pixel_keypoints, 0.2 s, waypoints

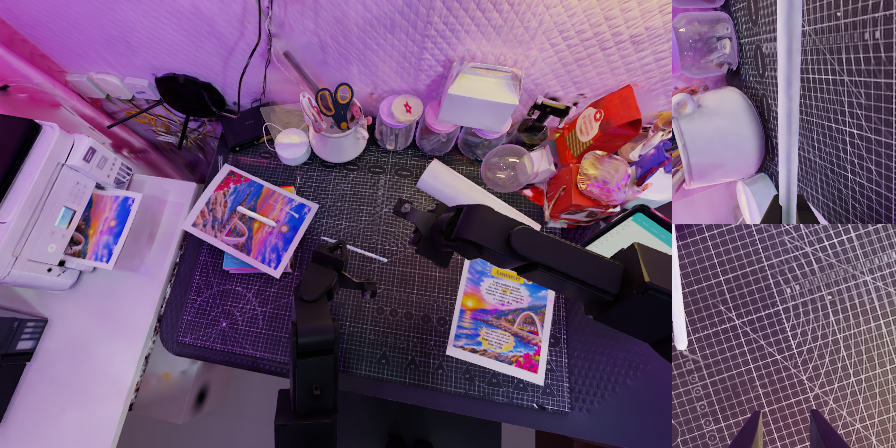R 160 29 663, -31 11 94, 46 -85 25, 20. L 11 47 719, 35 -56 75, -13 76 64, 5. Camera 828, -8 -32 -94

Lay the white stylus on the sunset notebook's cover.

R638502504592521505602494505 L466573505487528509489518516
